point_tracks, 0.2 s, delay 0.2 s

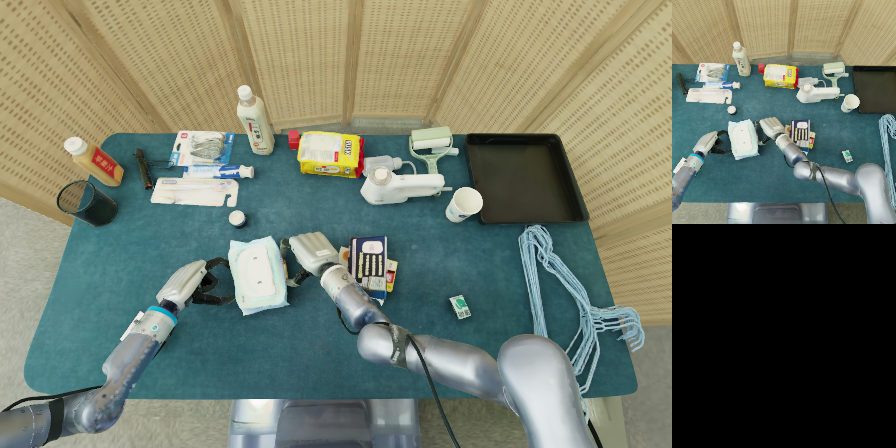R -114 106 723, -77 44 46, -24 -87 43, 59, tips -13 87 138, -20 137 150, -25 79 87, -35 84 69, -49 88 54. L -244 138 712, 72 13 68, -25 -86 44, 57, tips -13 77 141, -4 124 160, 12 71 98, 28 78 86, 43 82 74. Camera 765, 1 -36 -93
0: (326.3, 247.8, 0.668)
1: (291.3, 283.7, 0.706)
2: (285.7, 253.1, 0.740)
3: (-0.013, 0.087, 0.138)
4: (-0.020, 0.137, 0.150)
5: (-0.025, 0.079, 0.087)
6: (-0.035, 0.084, 0.069)
7: (-0.049, 0.088, 0.054)
10: (177.8, 282.4, 0.631)
11: (230.9, 267.4, 0.729)
12: (234.3, 298.3, 0.695)
13: (-0.013, 0.077, 0.141)
14: (-0.004, 0.124, 0.160)
15: (0.012, 0.071, 0.098)
16: (0.028, 0.078, 0.086)
17: (0.043, 0.082, 0.074)

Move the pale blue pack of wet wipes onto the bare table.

0: (320.7, 249.5, 0.654)
1: (285.5, 286.5, 0.691)
2: (279.8, 255.8, 0.725)
10: (181.4, 281.3, 0.619)
11: (235.3, 266.4, 0.716)
12: (238.7, 297.5, 0.683)
